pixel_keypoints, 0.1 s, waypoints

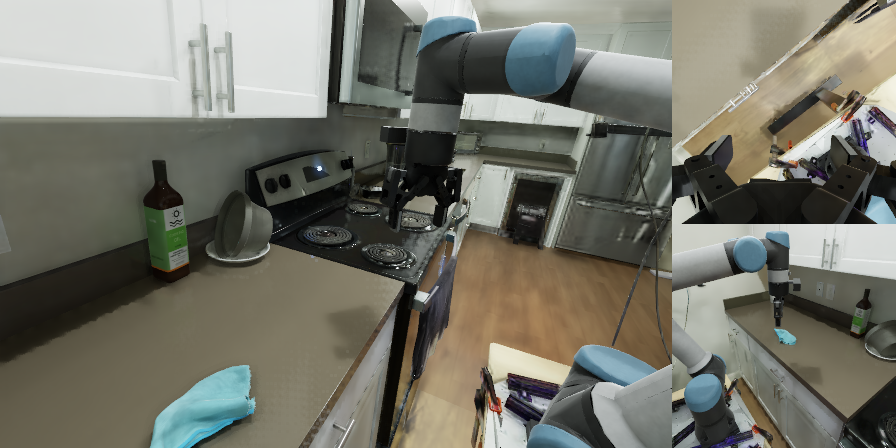R 139 2 557, -6 94 33, 91 -8 41, 85. Camera 480, 7 -94 -34

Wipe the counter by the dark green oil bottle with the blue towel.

R576398508
